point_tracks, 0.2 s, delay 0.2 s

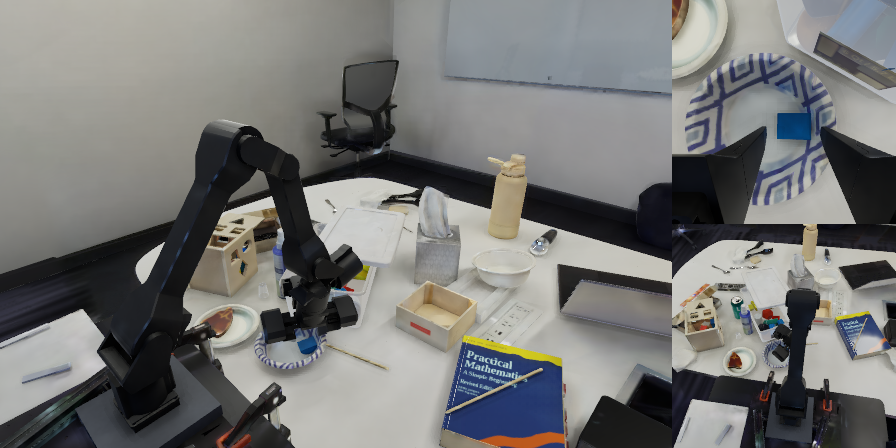R -61 232 885, -13 65 75, 95 -14 29, 50. Camera 646, -3 -90 -44
0: (311.8, 306.0, 0.795)
1: (290.4, 338.6, 0.875)
2: (322.9, 331.4, 0.895)

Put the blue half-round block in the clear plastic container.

0: (310.6, 312.6, 0.810)
1: (289.6, 343.9, 0.890)
2: (322.1, 336.6, 0.910)
